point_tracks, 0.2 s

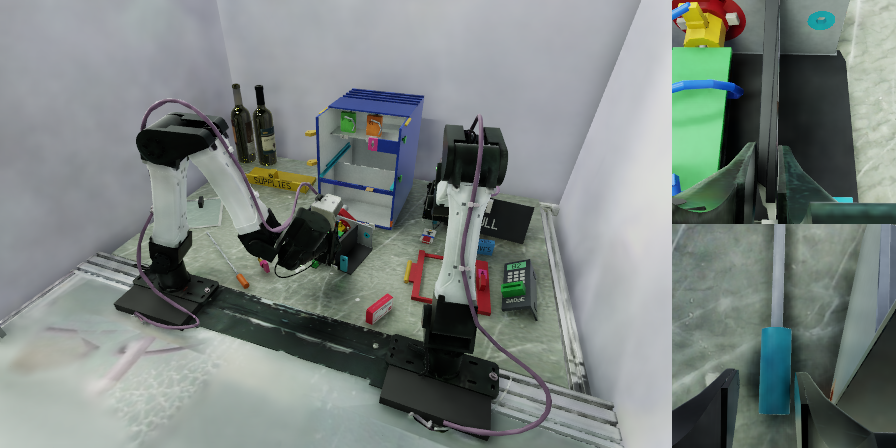R 294 -29 1079, 18 -7 98, 97 18 -16, 24. L 0 49 903, 52 -27 81, 84 30 -45, 8. Camera 627, 0 -82 -58
0: (439.1, 216.4, 0.961)
1: (427.7, 213.1, 1.083)
2: (442.6, 215.6, 1.075)
10: (308.0, 260.4, 0.806)
11: (341.0, 245.5, 0.897)
12: (331.5, 241.9, 0.909)

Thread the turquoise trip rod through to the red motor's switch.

0: (439.4, 217.6, 0.962)
1: (428.3, 215.1, 1.083)
2: (443.1, 217.9, 1.076)
10: (307.0, 260.7, 0.807)
11: (338.7, 246.0, 0.900)
12: (332.0, 243.3, 0.909)
